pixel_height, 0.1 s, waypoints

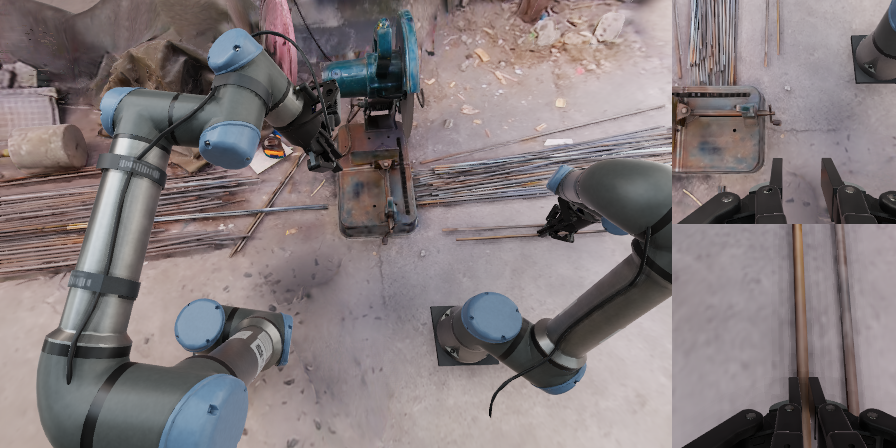R 666 1088 527, -40 92 -1, -2 0 100, 8. L 3 642 475, 50 86 1, 3 0 -100, 28. Camera 1200, 0 89 46, 100 -1 0

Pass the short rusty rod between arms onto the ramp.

R543233112500500500507 L336161559500500500499
